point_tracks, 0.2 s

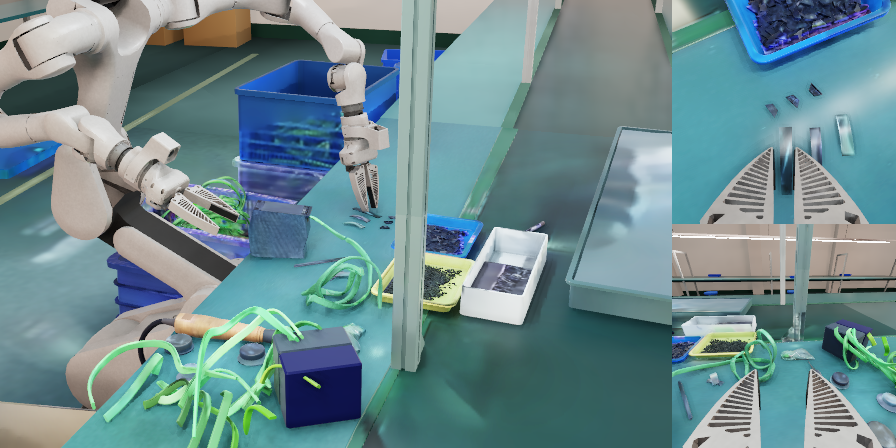R -228 -5 1673, 83 52 -19, -41 34 -84, 64. L 87 -51 2197, 17 96 21, -70 27 -66, 25. Camera 820, 0 -92 -38
0: (174.5, 190.9, 1.697)
1: (233.1, 214.5, 1.709)
2: (210.9, 228.8, 1.638)
10: (361.5, 159.7, 2.171)
11: (363.3, 206.6, 2.182)
12: (374.9, 202.2, 2.211)

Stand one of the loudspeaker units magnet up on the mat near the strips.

0: (190.3, 198.1, 1.658)
1: (246.5, 227.4, 1.653)
2: (220.6, 240.6, 1.593)
10: (368.1, 143.6, 2.184)
11: (368.2, 190.4, 2.195)
12: (381.0, 186.5, 2.222)
